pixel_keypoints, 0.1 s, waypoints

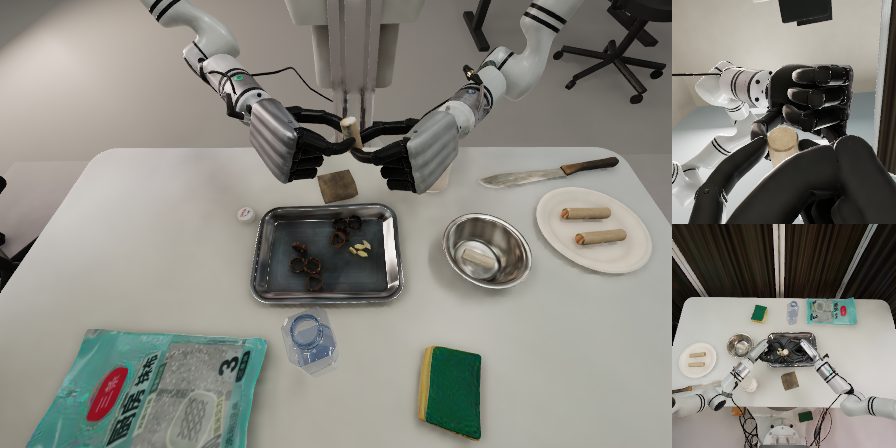R 20 -121 392, 96 -25 -14, 10 74 -66, 20, tips -32 95 115, -51 112 136, -39 71 78, -49 76 61, -64 78 50. L 28 -110 404, -96 -27 2, -22 71 -67, 21, tips 19 95 119, 42 116 141, 33 73 79, 47 77 69, 61 81 58. Camera 469, -4 -54 -84

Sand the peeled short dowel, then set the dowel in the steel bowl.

R434405500511349518518386481t500500500i500500500 L602417499518388517520377483t500500500r500500500
